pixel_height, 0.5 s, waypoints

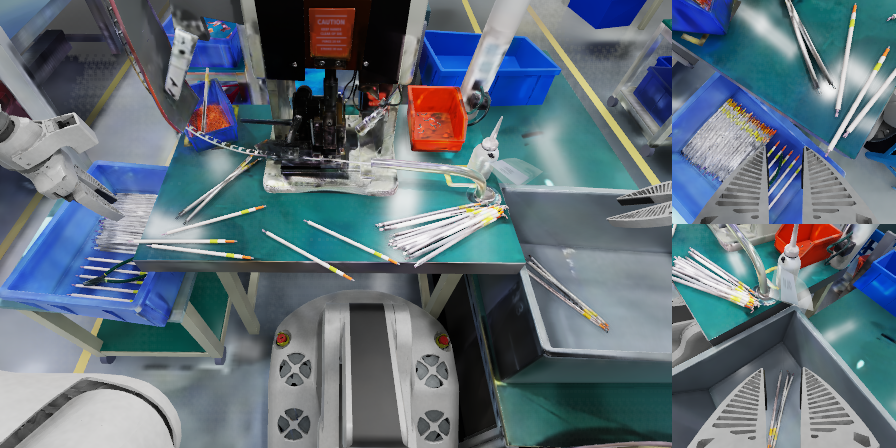R 550 560 441, -35 84 42, 61 -14 78, 46. L -469 609 490, 21 97 16, 55 2 -83, 45. Camera 660, 0 81 59, 100 0 0

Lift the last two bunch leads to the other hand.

R542206110498479501501 L186197045519463477501
